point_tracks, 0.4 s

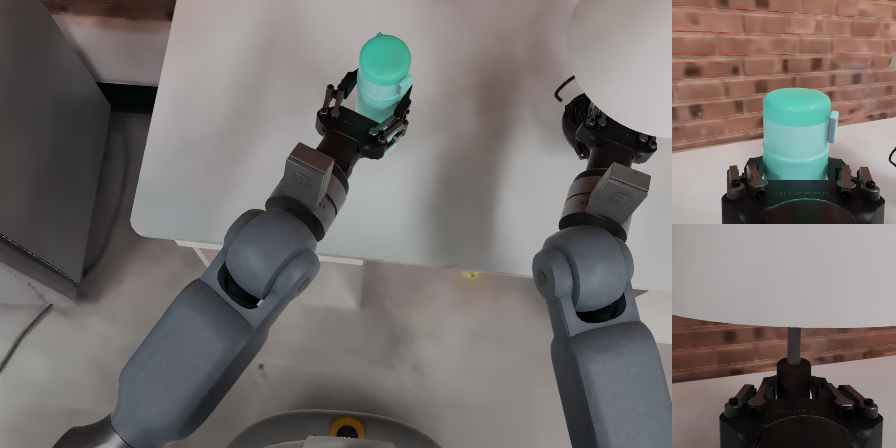R 384 -186 889, 38 -80 46, 92 37 -12, 35. L 64 -185 873, 45 -74 50, 88 44 -14, 64. Camera 967, 0 -30 -95
0: (613.0, 151.0, 0.834)
1: (610.8, 74.2, 0.892)
2: (651.6, 88.8, 0.886)
10: (344.6, 143.2, 0.813)
11: (416.0, 93.5, 0.868)
12: (356.9, 66.1, 0.879)

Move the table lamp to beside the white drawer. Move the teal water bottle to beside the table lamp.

0: (610.9, 173.9, 0.820)
1: (621.5, 99.5, 0.876)
2: (636.7, 105.0, 0.874)
10: (390.5, 128.2, 0.819)
11: (448.1, 76.2, 0.875)
12: (418.7, 61.1, 0.882)
